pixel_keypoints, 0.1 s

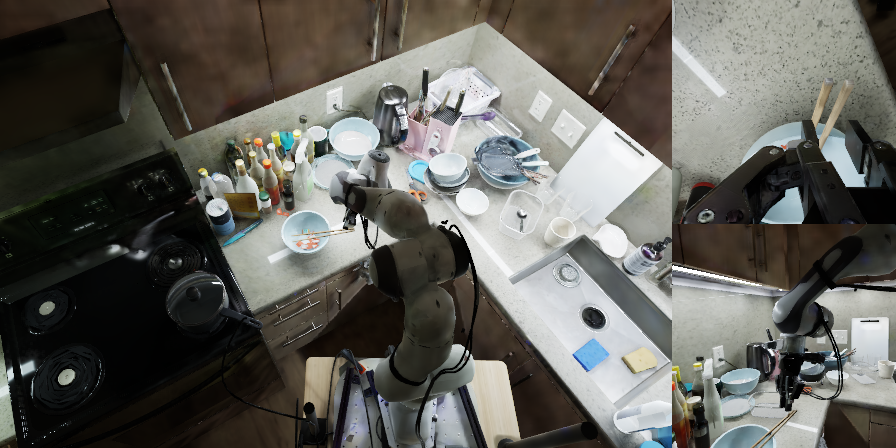R 37 -3 1542, -26 59 77, -6 78 -62, 28. Camera 1456, 0 -53 -85

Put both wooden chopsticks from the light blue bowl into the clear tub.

R516470503505494501505507505
